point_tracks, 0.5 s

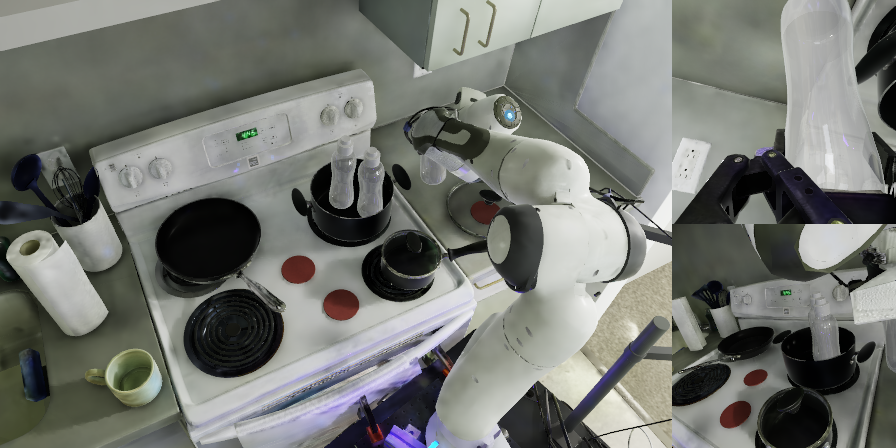R 238 -214 1389, -28 1 96, -81 53 -25, 66. Camera 1147, 0 -65 -76
0: (451.7, 132.4, 1.274)
1: (441.6, 132.4, 1.400)
2: (416.0, 149.0, 1.379)

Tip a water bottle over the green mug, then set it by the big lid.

0: (451.7, 130.7, 1.274)
1: (436.0, 134.5, 1.395)
2: (422.1, 143.6, 1.384)
